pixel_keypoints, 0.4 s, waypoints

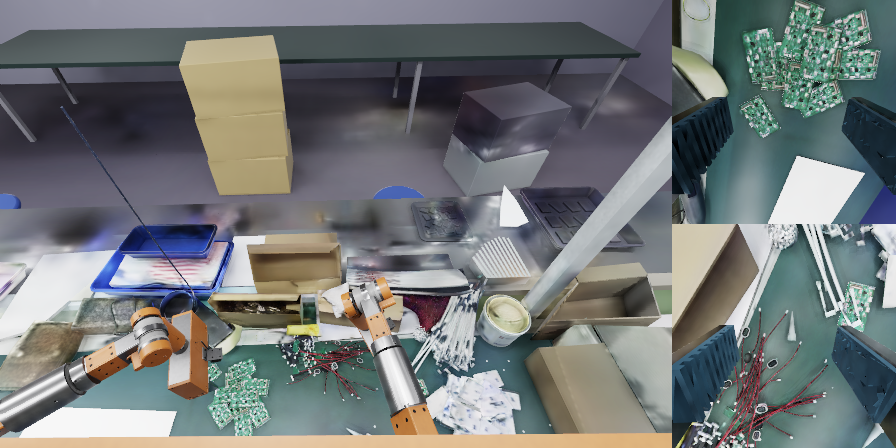R 117 308 842, 32 53 78, 45 65 -62, 61. L -306 359 784, 11 66 75, 28 70 -66, 71. Base. Camera 954, 0 -69 -73

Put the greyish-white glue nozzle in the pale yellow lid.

R533658506539663496550690516 L354692500376745503376693497
